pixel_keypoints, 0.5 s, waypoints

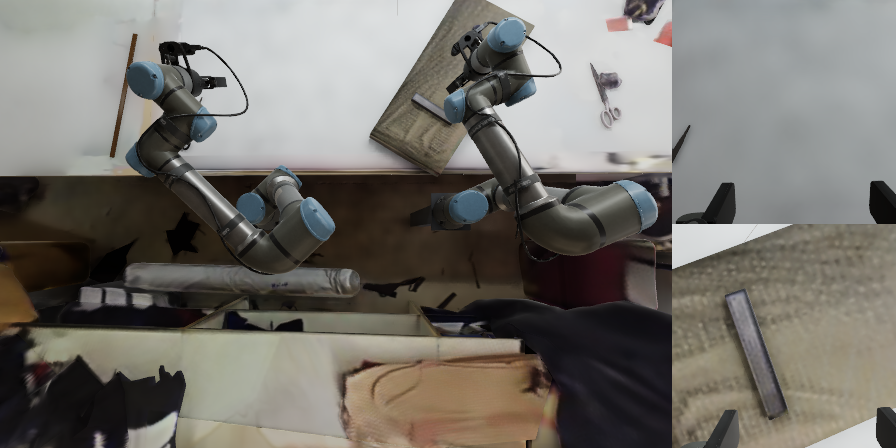R 435 -492 1004, 6 -13 99, 79 -60 -13, 87. L -397 -444 913, 8 -44 90, 100 1 -9, 87. Camera 1283, -8 -4 -100

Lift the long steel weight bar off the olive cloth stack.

R610291634594332614609297626
